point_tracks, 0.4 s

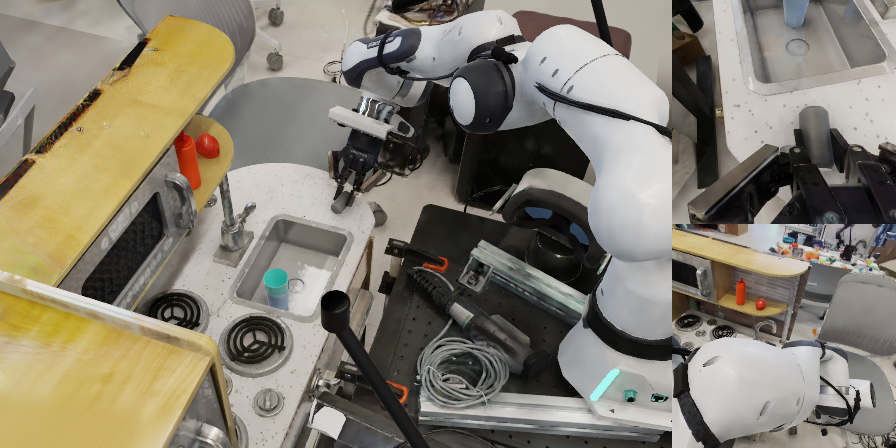R 16 -54 1477, -36 93 10, -86 -37 36, 27. Camera 1043, 0 -70 -72
0: (364.2, 146.0, 1.466)
1: (353.1, 202.6, 1.469)
2: (334.2, 194.7, 1.486)

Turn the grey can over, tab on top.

0: (364.4, 146.8, 1.464)
1: (359.5, 206.0, 1.463)
2: (328.9, 193.3, 1.491)
